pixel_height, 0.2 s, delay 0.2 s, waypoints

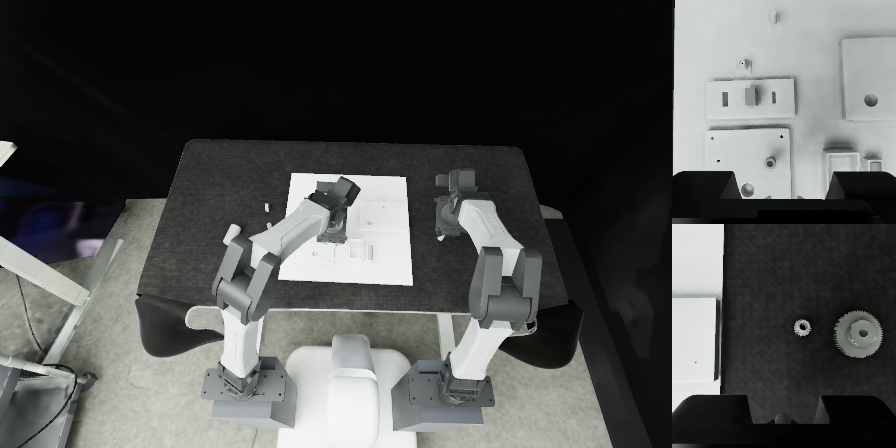R 297 901 513, 3 91 41, 100 0 -7, 14. L -17 897 485, 1 92 39, 100 2 -8, 24. Camera 969, 0 85 52, 100 1 0

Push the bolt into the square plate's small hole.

R423235078500492499486 L308240084502508500509
